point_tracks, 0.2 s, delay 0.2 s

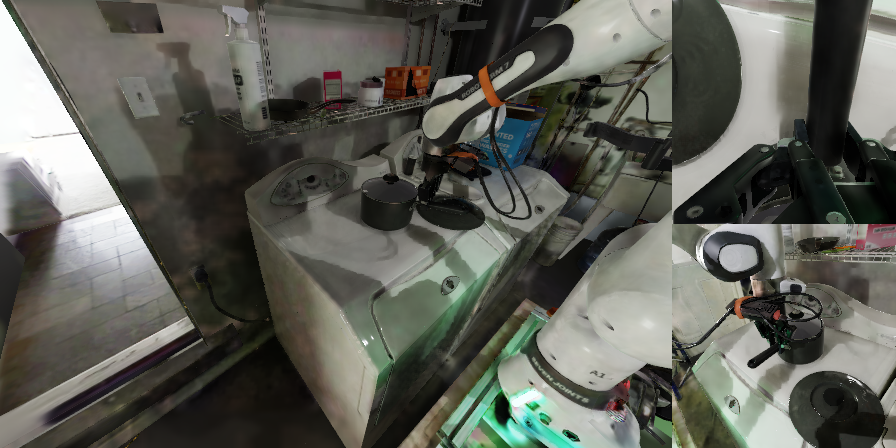R 283 -60 762, 1 83 56, -63 44 -64, 29. Camera 493, 1 -82 -58
0: (434.6, 168.2, 0.695)
1: (429.3, 201.8, 0.777)
2: (423.3, 207.9, 0.746)

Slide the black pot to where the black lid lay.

0: (414.9, 169.9, 0.660)
1: (408.5, 206.3, 0.735)
2: (405.6, 209.0, 0.723)
